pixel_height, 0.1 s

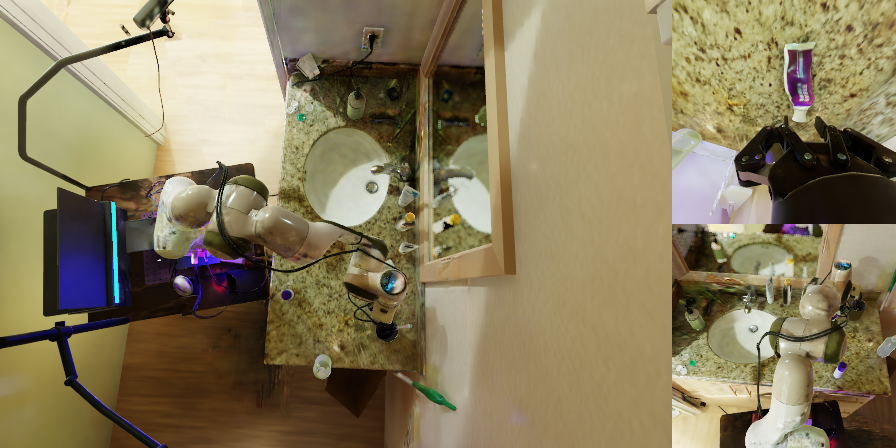R 178 1249 -46, 8 98 -20, 91 1 40, 52. Camera 1311, 0 98 19, 100 0 0

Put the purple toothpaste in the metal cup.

R386305034500500500501
